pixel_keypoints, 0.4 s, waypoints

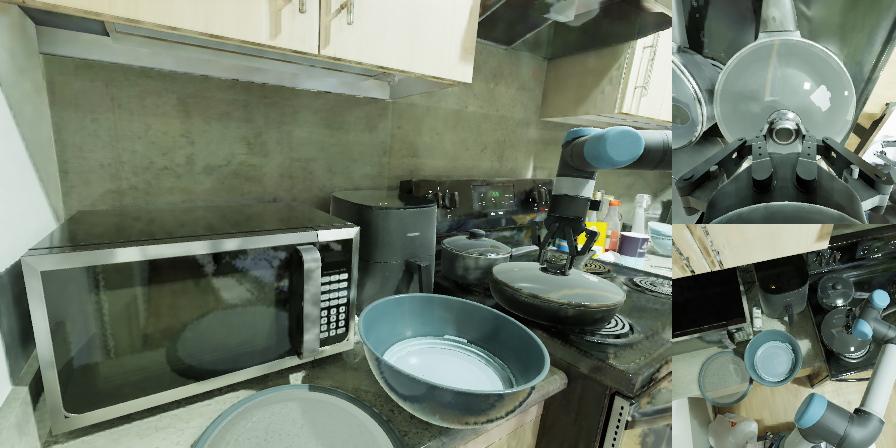R 519 88 770, -15 98 12, 61 18 -77, 43. Camera 407, 3 -98 -21

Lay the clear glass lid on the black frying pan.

R729481501711553484724558519
